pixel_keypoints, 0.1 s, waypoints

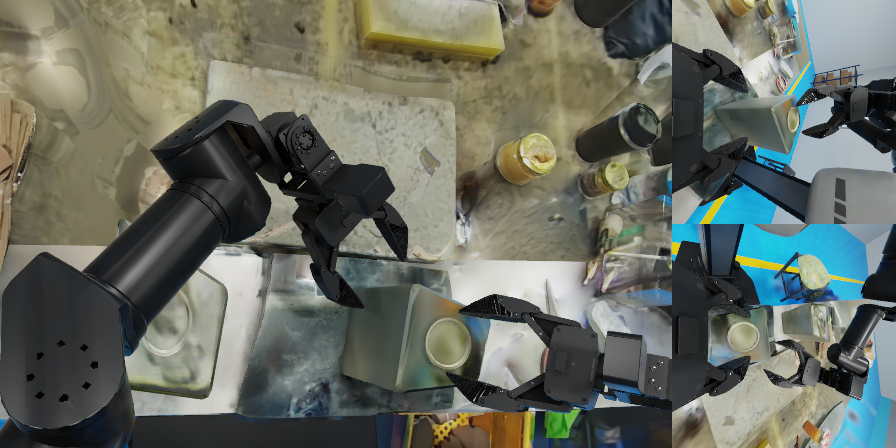R 148 147 671, -83 -8 55, 27 -93 27, 73. L 65 82 737, 51 72 48, -65 68 -33, 84. Camera 894, 29 -19 -94

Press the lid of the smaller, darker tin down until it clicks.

R720708503614708511623647495 L504497499524631501570551499
